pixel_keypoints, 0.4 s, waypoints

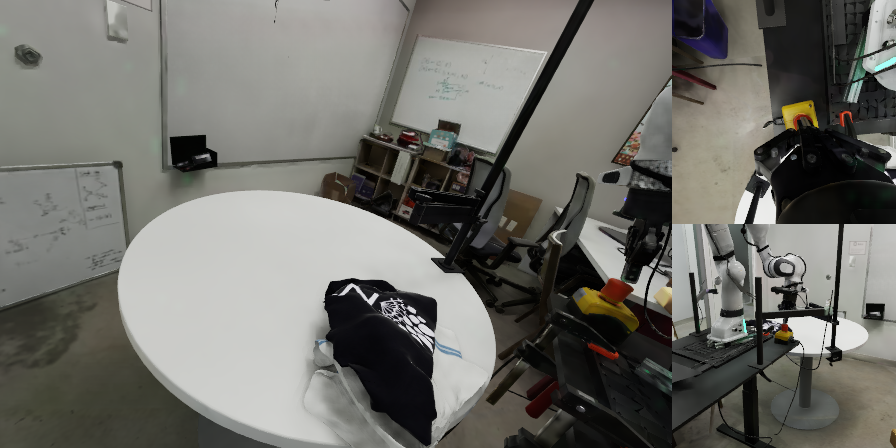R 563 101 520, -6 97 24, -63 15 -76, 0. Camera 274, 26 -87 -41

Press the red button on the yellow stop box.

R806502509784588512786594504
